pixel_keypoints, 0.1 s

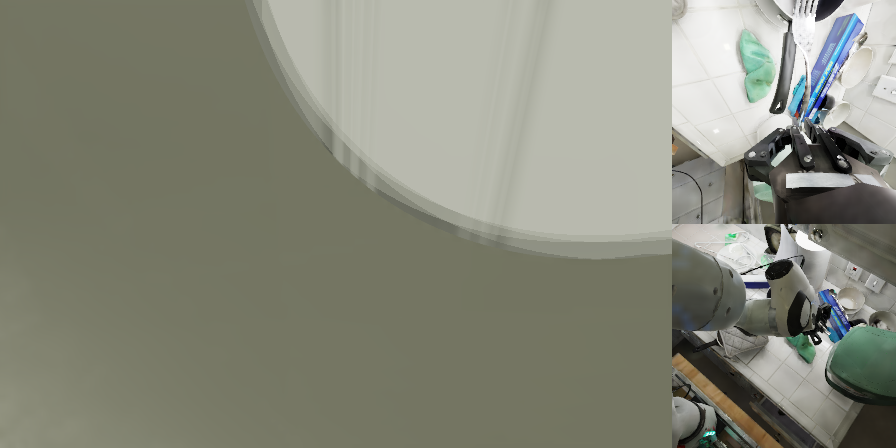R -924 -382 2037, -16 52 84, -81 -55 19, 14. Camera 964, 0 -84 -54

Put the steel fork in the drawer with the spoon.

R281335488291367490287363489
